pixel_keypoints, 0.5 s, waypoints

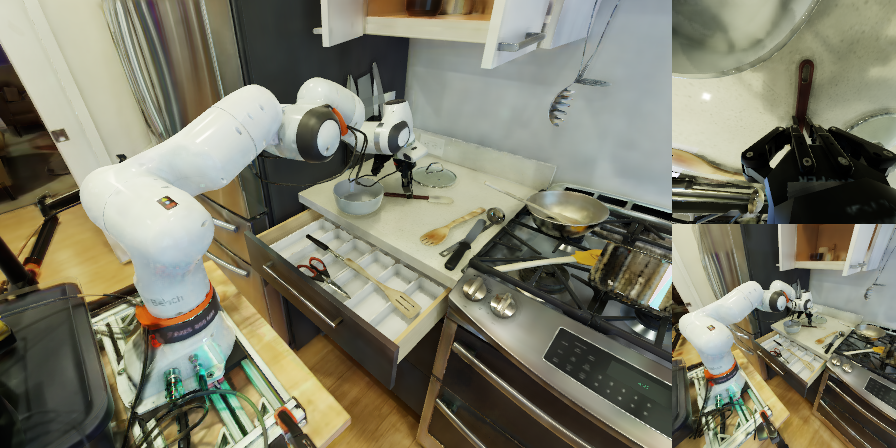R 269 -110 1204, 25 76 60, 23 -65 73, 18. Camera 627, -3 -82 -58

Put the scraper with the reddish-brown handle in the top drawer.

R565370427570421435570416425
